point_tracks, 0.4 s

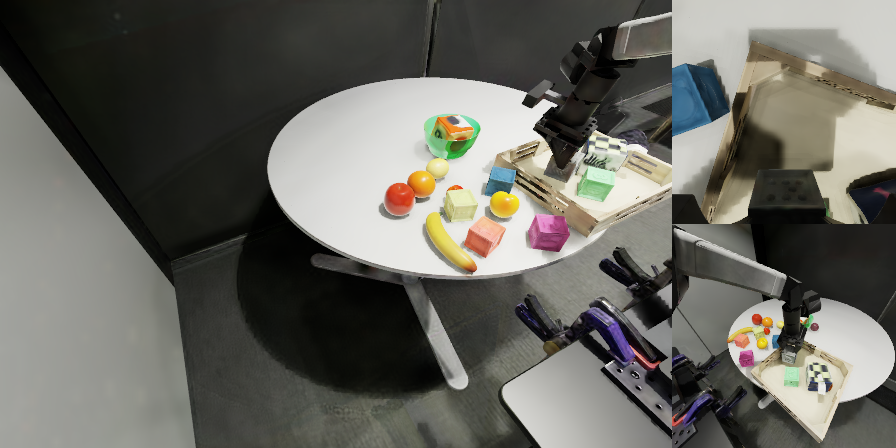R 538 -149 754, -3 61 79, 72 -54 44, 45. Camera 559, -8 -70 -71
0: (602.2, 114.8, 0.659)
1: (561.4, 166.3, 0.740)
2: (572.5, 153.8, 0.768)

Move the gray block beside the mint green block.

0: (600.8, 122.0, 0.668)
1: (564.7, 167.8, 0.758)
2: (568.1, 163.9, 0.767)
